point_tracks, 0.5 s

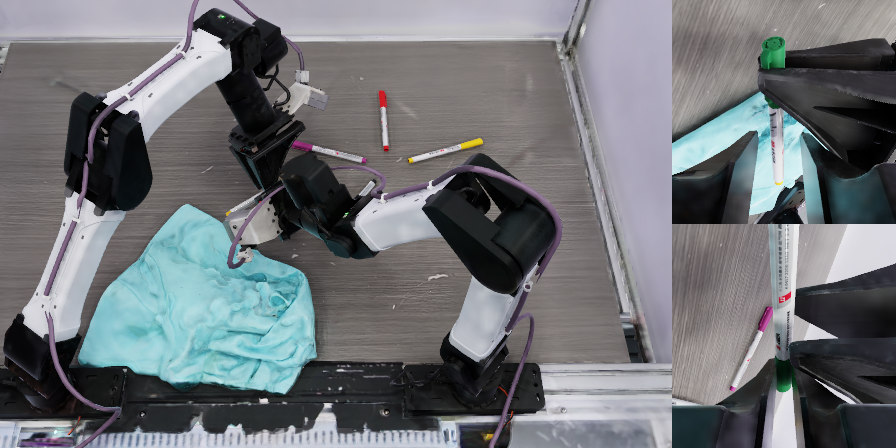R -73 -71 1208, -52 -27 81, -33 -82 -48, 13. L -108 -67 1189, 39 75 54, 53 30 -80, 33. Camera 1070, 0 -56 -83
0: (328.8, 197.4, 1.111)
1: (293.7, 187.8, 1.216)
2: (286.4, 170.4, 1.200)
10: (230.7, 118.1, 1.124)
11: (274.5, 185.5, 1.168)
12: (259.1, 177.0, 1.210)

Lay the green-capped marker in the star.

0: (372.5, 201.5, 1.094)
1: (343.6, 198.4, 1.207)
2: (341.5, 186.1, 1.203)
10: (185.4, 109.8, 1.083)
11: (237.8, 172.2, 1.143)
12: (218.6, 163.2, 1.180)
